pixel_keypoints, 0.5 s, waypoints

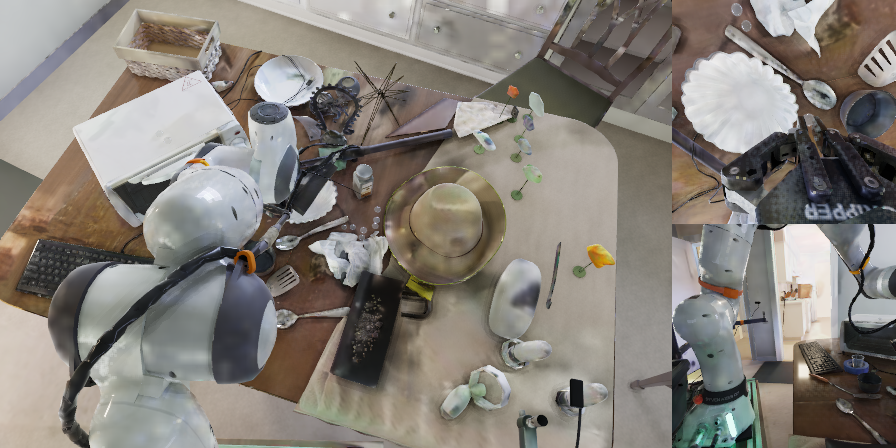R -122 -31 1063, -1 49 87, -52 74 -42, 15. Camera 1038, 0 -46 -89

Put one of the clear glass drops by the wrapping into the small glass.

R363458480379491481374500487
